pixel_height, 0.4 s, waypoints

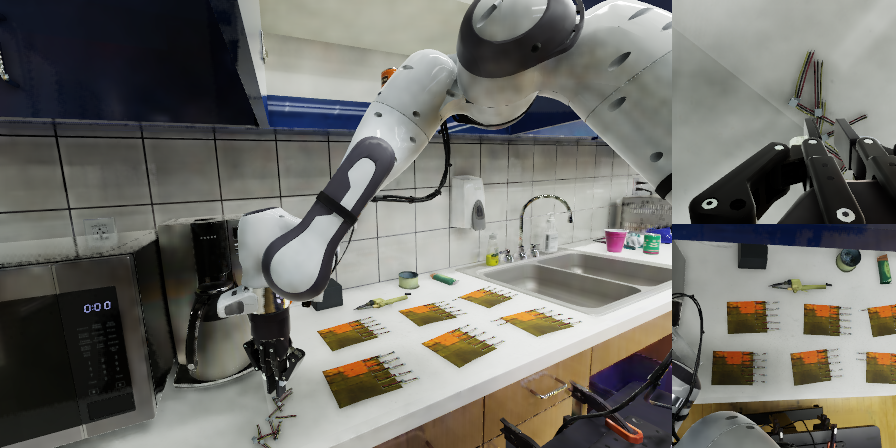R -136 377 480, 0 100 -1, 89 -1 -46, 18. Camera 424, -1 13 99, 100 5 0

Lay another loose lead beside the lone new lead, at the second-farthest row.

R279386042501499500499
